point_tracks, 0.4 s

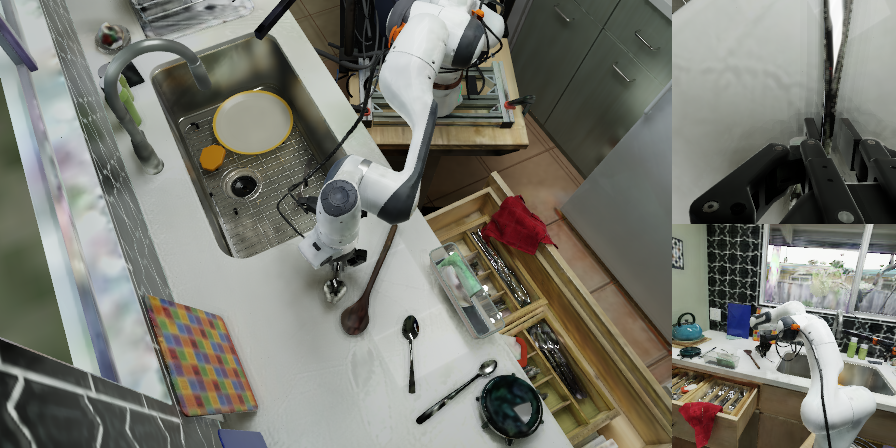R 6 102 1201, 0 43 90, 99 10 -5, 21. Camera 1382, 0 -45 -89
0: (338.5, 246.1, 1.093)
1: (330.0, 264.5, 1.202)
2: (346.8, 266.2, 1.200)

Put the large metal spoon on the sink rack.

0: (338.4, 239.9, 1.068)
1: (334.1, 260.3, 1.176)
2: (342.3, 261.2, 1.175)
